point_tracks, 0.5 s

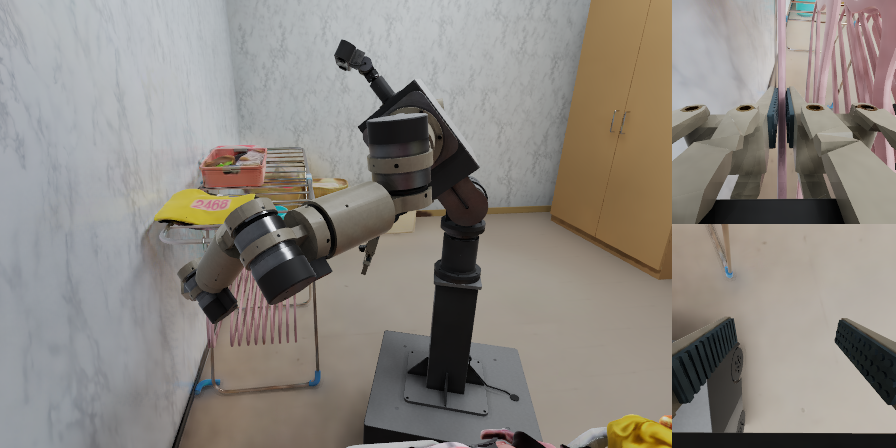R 127 202 1783, -22 89 40, 22 -35 91, 76. L -339 190 1065, -20 33 92, 97 -9 25, 6. Base. Head 14 65. Camera 534, 0 -94 -34
0: (371.9, 246.3, 1.735)
1: (363.1, 275.0, 1.739)
2: (366.5, 265.1, 1.826)
10: (202.9, 287.8, 0.954)
11: (212.5, 295.5, 1.068)
12: (202.3, 296.8, 1.061)
base: (0.000, 0.000, 0.000)
head: (0.245, 1.134)

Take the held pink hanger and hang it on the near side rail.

0: (376.6, 240.0, 1.676)
1: (365.8, 267.2, 1.695)
2: (367.8, 260.6, 1.753)
10: (201.9, 279.9, 0.940)
11: (210.7, 289.1, 1.052)
12: (202.7, 290.1, 1.047)
base: (0.000, 0.000, -0.001)
head: (0.243, 1.134)
